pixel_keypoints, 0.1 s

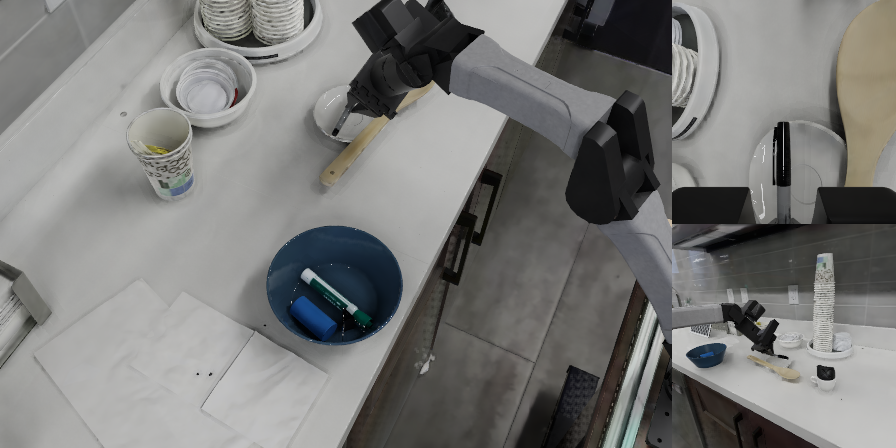R 26 -181 1128, -27 -6 96, 76 59 26, 7. Camera 895, 0 -56 -83

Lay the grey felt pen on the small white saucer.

R539311513508315512518327511
